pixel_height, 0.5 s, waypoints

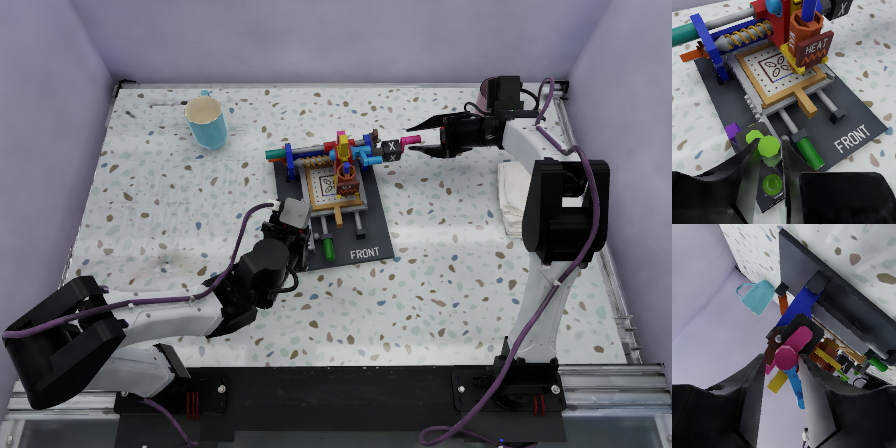R 164 822 653, -72 58 38, 12 65 -75, 33. L -64 835 445, 33 26 91, 94 0 -34, 18. Camera 949, 0 88 48, 100 0 0

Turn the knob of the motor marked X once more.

R414139123499500500501 L301230113501500499482
